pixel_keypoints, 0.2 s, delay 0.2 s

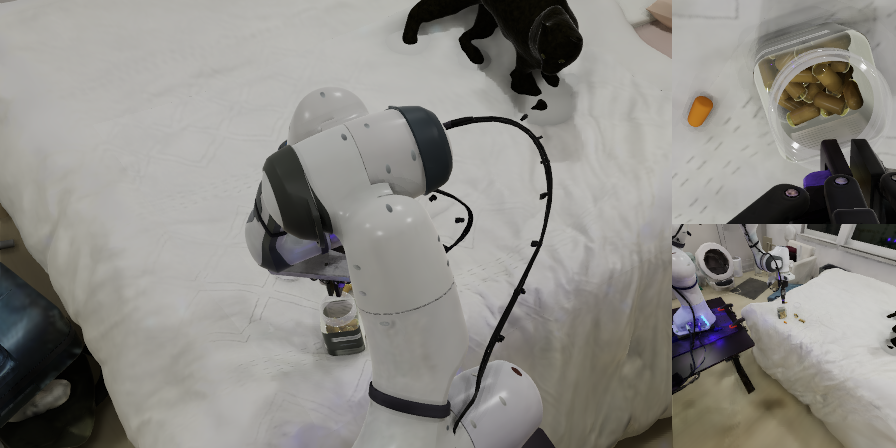R -1 111 1827, 16 67 72, -96 -8 28, 8. Camera 1454, 0 -74 -68

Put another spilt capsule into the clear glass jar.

R487531491505598492494596491
